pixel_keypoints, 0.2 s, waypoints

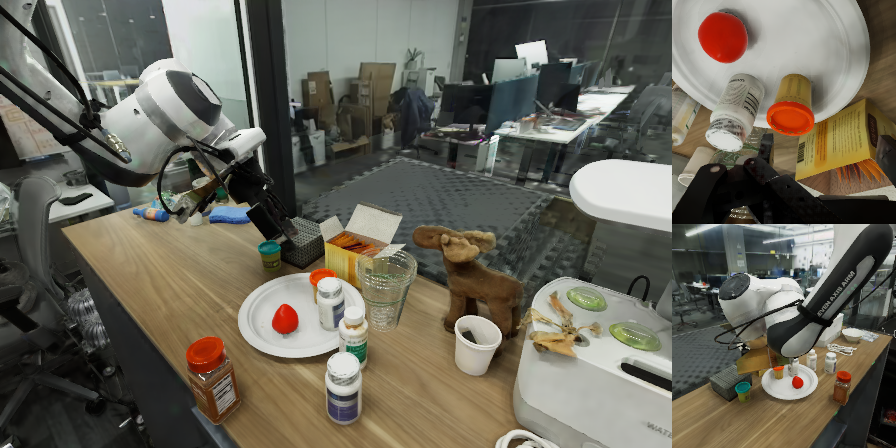R -79 33 628, 56 78 28, -6 -30 95, 71. Camera 423, -2 -89 -45

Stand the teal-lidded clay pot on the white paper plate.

R417430517452523554439505530
